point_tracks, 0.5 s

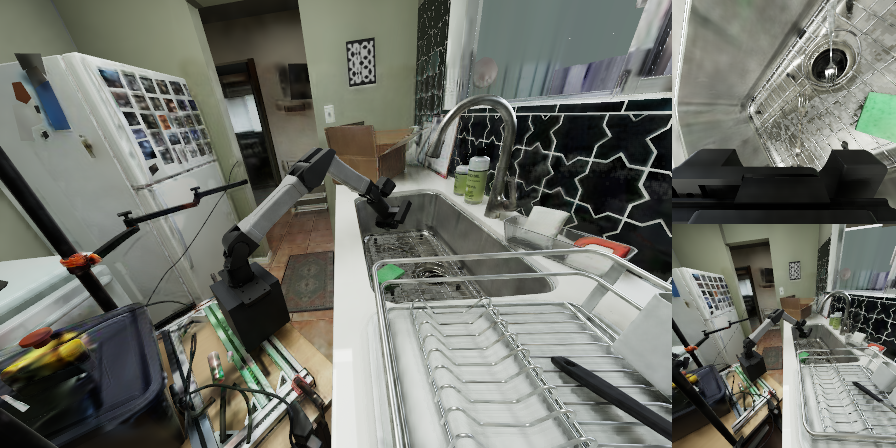R 232 6 963, 63 55 55, -46 83 -30, 42. Camera 627, -12 -89 -44
0: (374.5, 209.4, 0.897)
1: (392.0, 219.6, 0.972)
2: (386.5, 231.4, 0.953)

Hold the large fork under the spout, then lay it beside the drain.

0: (377.6, 222.6, 0.926)
1: (394.6, 232.6, 0.998)
2: (388.6, 244.0, 0.980)
